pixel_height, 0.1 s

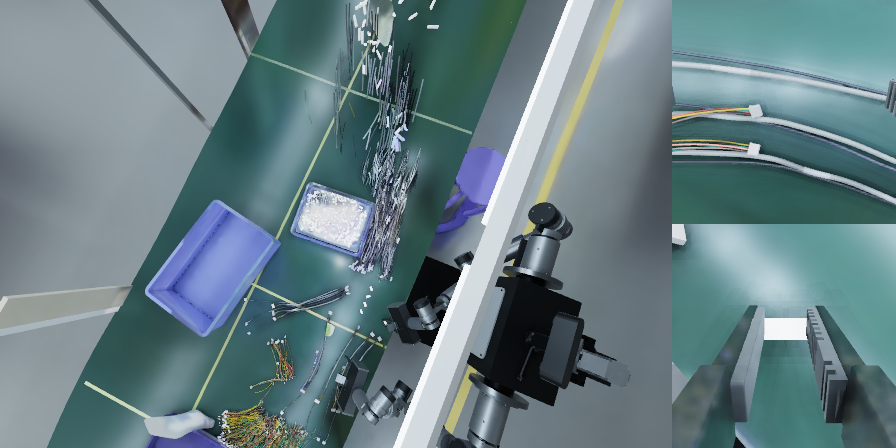R 217 1299 -255, -38 91 -16, -38 1 93, 19. L 20 1207 -421, -26 96 9, 37 1 93, 92. Camera 1331, 0 99 15, 100 0 0

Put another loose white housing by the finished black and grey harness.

R385322024500500500481
